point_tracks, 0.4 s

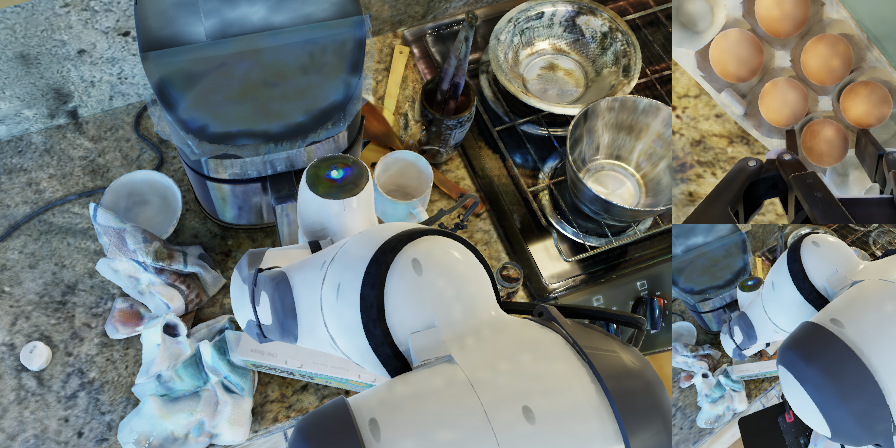R -6 125 1064, -3 51 86, -83 47 -31, 46. Camera 1070, 0 -42 -91
0: (333.8, 272.5, 0.961)
1: (350.5, 298.8, 1.074)
2: (313.0, 321.6, 1.054)

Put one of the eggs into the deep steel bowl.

0: (331.2, 272.7, 0.966)
1: (348.2, 297.8, 1.080)
2: (310.5, 320.8, 1.060)
